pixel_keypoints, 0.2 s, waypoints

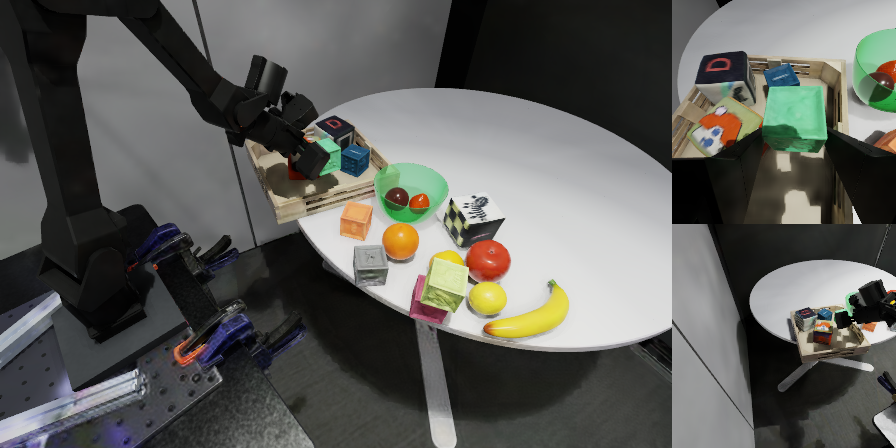R -47 -154 710, 56 11 82, 60 64 -49, 52. Camera 501, 0 -71 -70

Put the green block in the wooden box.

R440377518470391513487415518
